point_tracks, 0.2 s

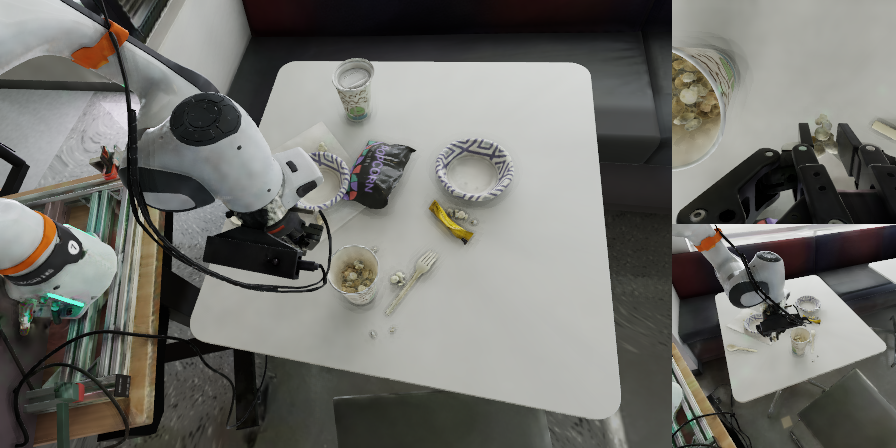R -71 41 704, 19 44 88, -95 -14 27, 24. Camera 733, -17 -45 -88
0: (274.2, 216.6, 0.598)
1: (307.6, 249.1, 0.698)
2: (284.5, 245.1, 0.710)

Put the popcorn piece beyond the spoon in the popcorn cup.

0: (293.9, 208.9, 0.536)
1: (326.0, 246.2, 0.636)
2: (300.0, 242.1, 0.647)
